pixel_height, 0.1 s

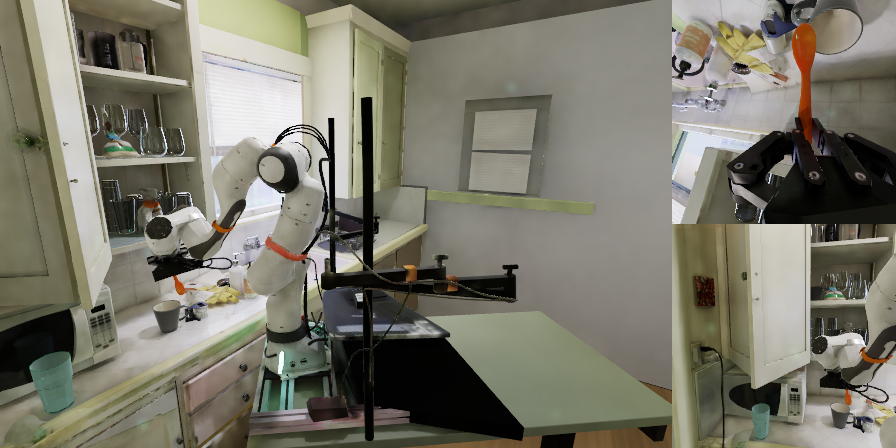R -621 430 1198, -32 57 76, -86 15 -48, 19. Camera 715, 0 23 97, 100 0 0

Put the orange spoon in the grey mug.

R160264274507490499481
